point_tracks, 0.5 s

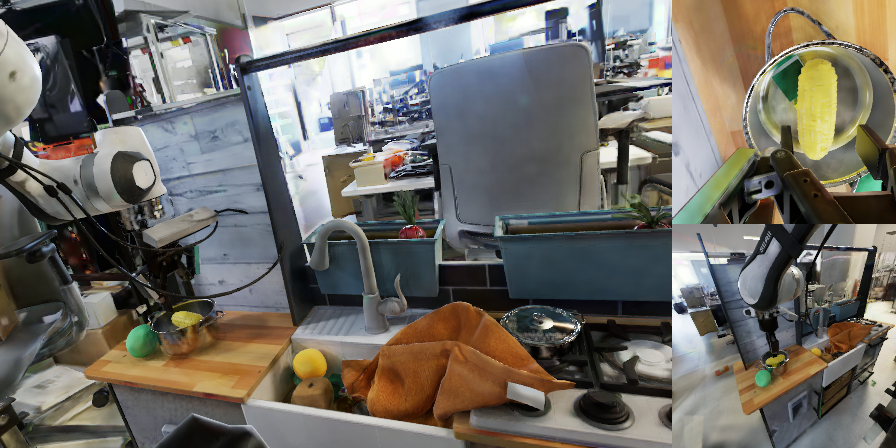R -315 153 818, 19 93 31, -53 37 -76, 51. Camera 424, -19 -94 -30
0: (160.0, 245.8, 0.780)
1: (193.6, 291.4, 0.845)
2: (164.5, 309.5, 0.791)

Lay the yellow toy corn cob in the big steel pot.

0: (146.2, 220.6, 0.742)
1: (181.8, 271.2, 0.805)
2: (150.3, 288.1, 0.750)
